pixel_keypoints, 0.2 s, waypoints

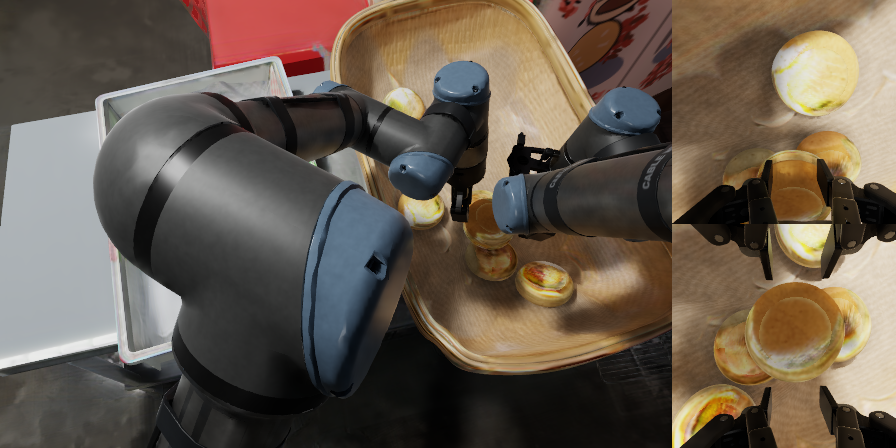R 357 -2 889, -8 47 88, 24 -85 47, 48. L 242 -31 899, 23 52 82, 25 -85 46, 45. Camera 894, -1 -45 -89

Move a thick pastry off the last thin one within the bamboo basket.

R716451509685525507687477509 L624423511626461508622499511
